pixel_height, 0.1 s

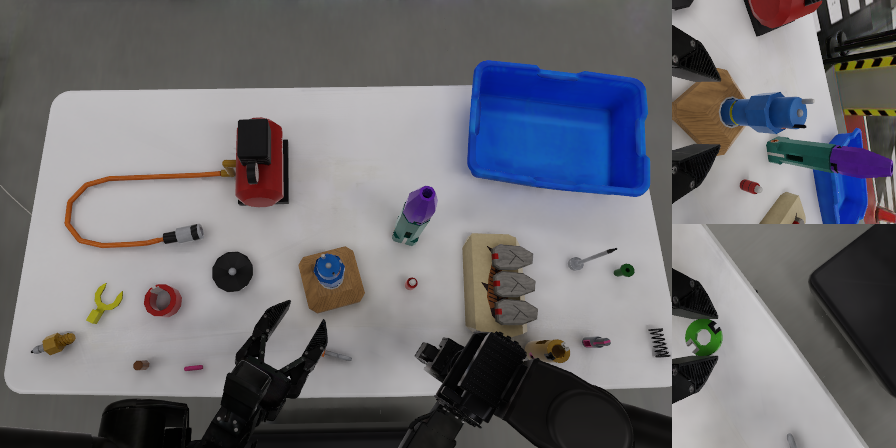R 158 777 -17, -2 100 5, -83 -4 56, 34. L -57 737 54, 42 50 76, 88 0 -48, 57. Camera 849, -1 96 27, 100 1 0

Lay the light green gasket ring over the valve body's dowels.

R437346115503480503489 L304317111500500500501
